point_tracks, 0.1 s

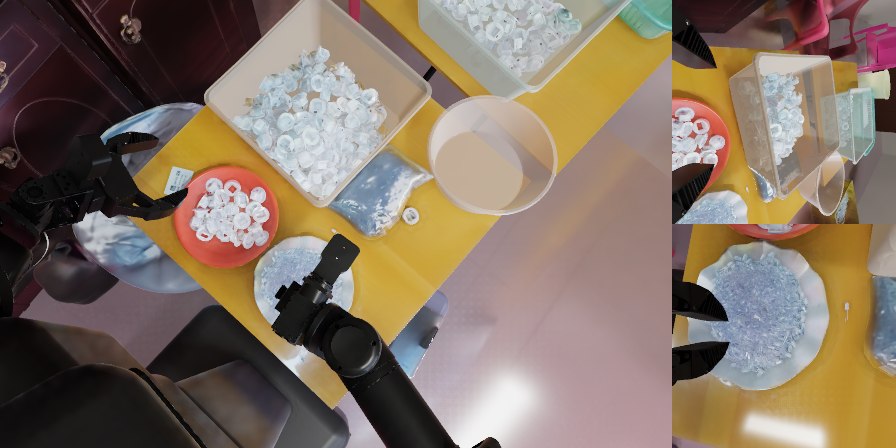R -58 152 998, -7 13 99, 83 56 -2, 22. L -261 -97 910, 68 -32 66, 53 83 -14, 94. Camera 1071, 0 -18 -98
0: (304.9, 308.8, 0.879)
1: (294.4, 301.1, 0.998)
2: (313.8, 314.1, 0.998)
10: (109.9, 185.0, 0.831)
11: (195.9, 193.7, 0.902)
12: (161.9, 137.3, 0.918)

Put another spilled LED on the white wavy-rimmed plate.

0: (303.4, 324.0, 0.875)
1: (292.3, 319.5, 0.993)
2: (315.2, 326.2, 0.993)
